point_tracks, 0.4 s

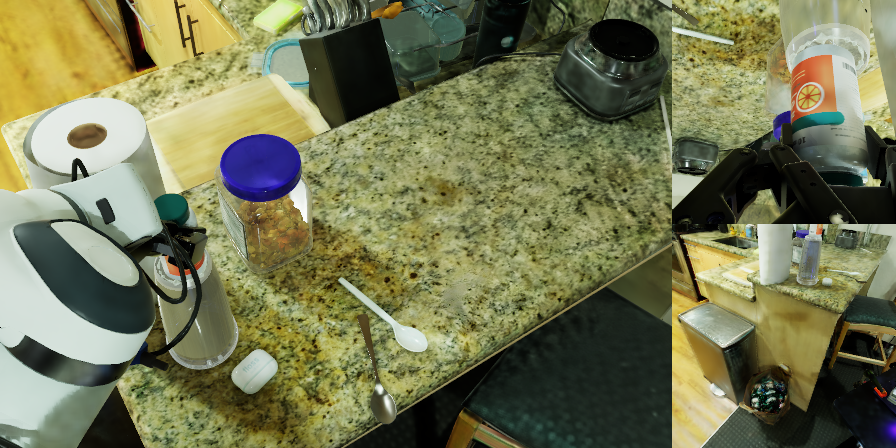R -178 5 742, 28 -7 96, -91 -33 24, 51. Camera 839, 2 -63 -78
0: (111.6, 237.6, 0.627)
1: (204.0, 239.2, 0.734)
2: (149.8, 217.8, 0.751)

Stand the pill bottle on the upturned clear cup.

0: (110.6, 235.0, 0.629)
1: (187.1, 231.0, 0.740)
2: (163.9, 221.9, 0.748)
